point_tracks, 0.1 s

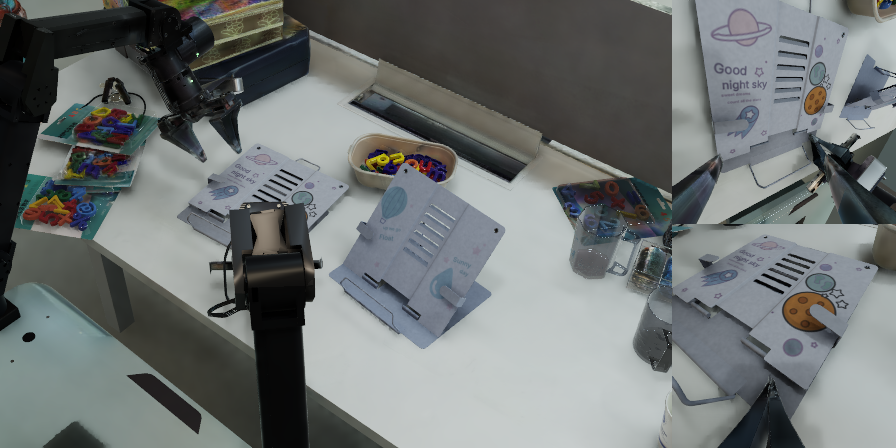R -110 48 1445, -4 -21 98, 100 -2 4, 0. L -195 -121 1494, 46 81 37, 73 -11 -67, 87. Camera 1054, 1 -72 -70
0: (264.6, 273.7, 1.328)
1: (261.3, 254.2, 1.445)
2: (273.8, 254.0, 1.445)
10: (180.6, 88.2, 1.450)
11: (239.7, 145.4, 1.458)
12: (197.8, 156.1, 1.530)

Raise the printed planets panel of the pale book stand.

0: (265.0, 277.9, 1.329)
1: (261.9, 260.7, 1.447)
2: (274.4, 260.4, 1.447)
10: (181.0, 82.8, 1.473)
11: (245.0, 132.1, 1.476)
12: (205.0, 150.1, 1.548)
